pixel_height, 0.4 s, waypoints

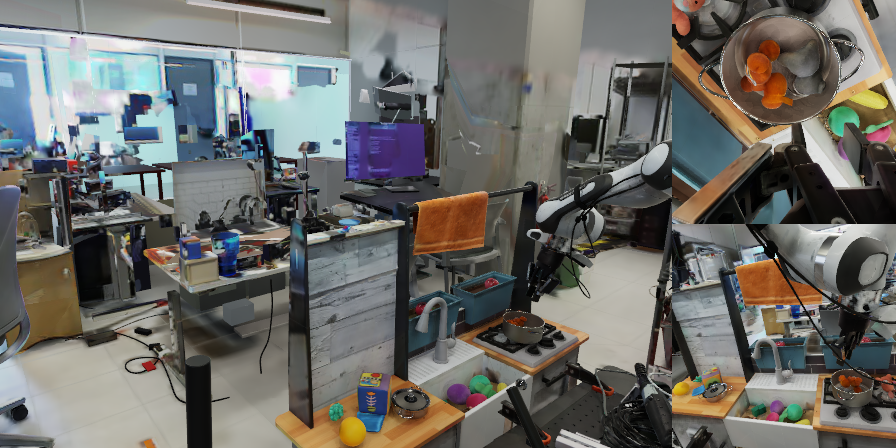R 625 557 1389, -28 96 6, 9 8 -99, 35. Camera 860, 0 23 97, 100 0 0

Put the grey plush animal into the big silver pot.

R534294308500501497501
